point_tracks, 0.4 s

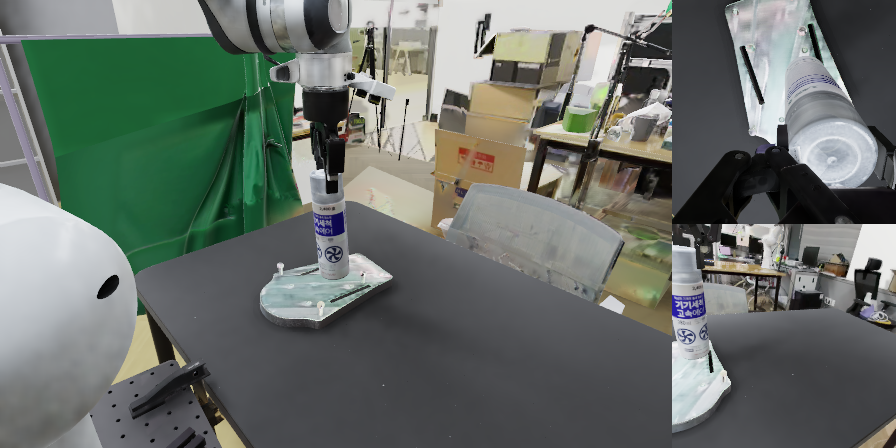R -15 -74 722, 1 89 46, 27 44 -86, 58. Camera 506, 0 -90 -44
0: (325.7, 114.7, 0.667)
1: (322.2, 175.2, 0.756)
2: (333.2, 190.6, 0.689)

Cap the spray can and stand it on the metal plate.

0: (323.9, 112.5, 0.683)
1: (320.7, 176.3, 0.751)
2: (328.8, 183.0, 0.720)
